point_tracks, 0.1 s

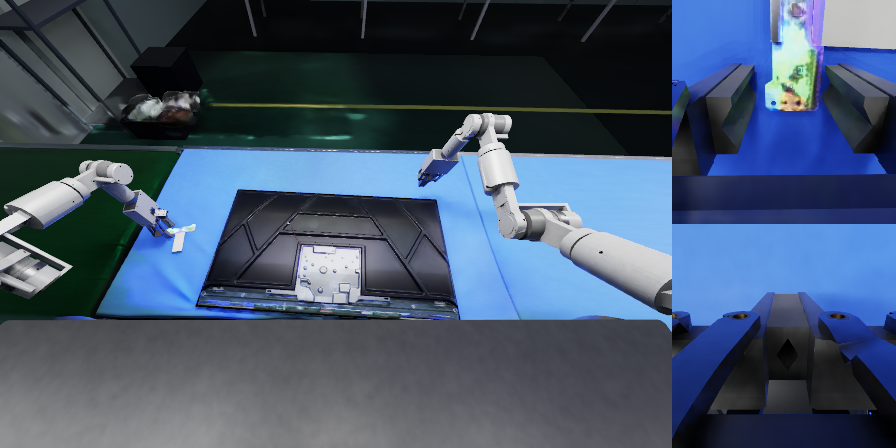R 365 -174 968, -4 29 96, 100 7 1, 0. L -692 25 950, 0 51 86, 22 84 -50, 41. Base. Camera 841, 0 -51 -86
0: (435.0, 168.1, 0.853)
1: (420.0, 182.8, 0.968)
2: (424.6, 183.2, 0.968)
10: (149.1, 214.2, 0.847)
11: (168.4, 236.3, 0.935)
12: (170.5, 223.9, 0.965)
base: (0.000, 0.000, 0.000)

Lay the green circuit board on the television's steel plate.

0: (435.1, 168.1, 0.853)
1: (420.0, 182.8, 0.968)
2: (424.7, 183.2, 0.968)
10: (149.0, 214.0, 0.847)
11: (168.4, 235.5, 0.936)
12: (170.3, 224.3, 0.964)
